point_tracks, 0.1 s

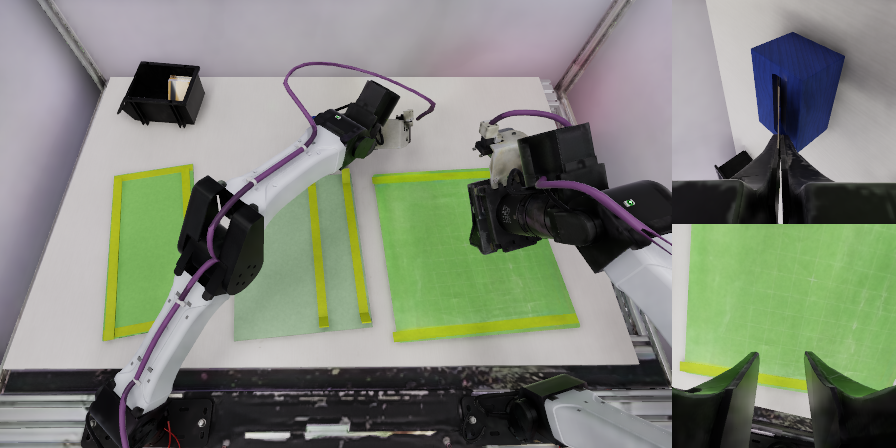R 233 14 600, -15 -5 99, 96 -25 13, 35. L -2 -203 815, -2 -36 93, 8 93 36, 0. Camera 709, 1 -45 -89
0: (536.2, 240.5, 0.481)
1: (469.1, 237.5, 0.596)
2: (501.3, 228.6, 0.603)
10: (336.6, 136.4, 0.703)
11: (335.7, 133.1, 0.819)
12: (334.9, 123.3, 0.811)

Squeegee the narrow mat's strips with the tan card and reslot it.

0: (536.3, 240.3, 0.481)
1: (468.8, 237.6, 0.596)
2: (501.5, 228.5, 0.604)
10: (337.3, 136.5, 0.681)
11: (336.9, 134.1, 0.798)
12: (336.1, 124.2, 0.791)
